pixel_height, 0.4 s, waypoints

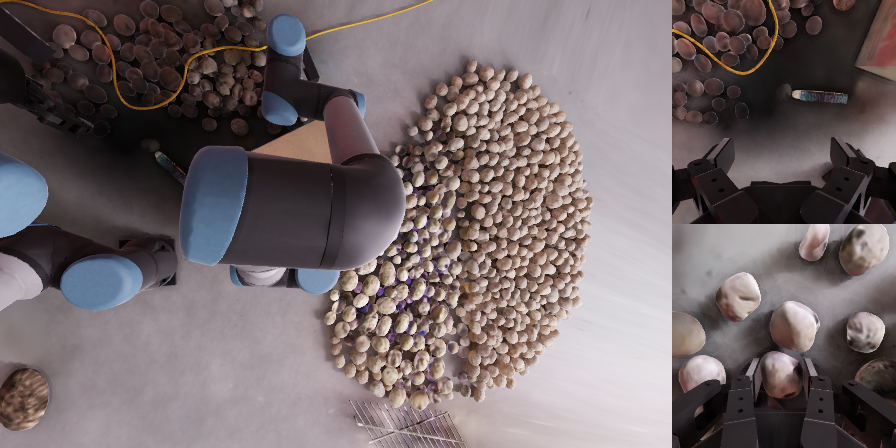R 29 831 348, 0 100 0, 42 0 -91, 36. L -348 545 172, 2 100 0, 75 -1 -66, 85. Camera 854, 23 97 -5, 97 -23 0

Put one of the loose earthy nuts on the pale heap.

R283093046500500500465 L061108309500501499501
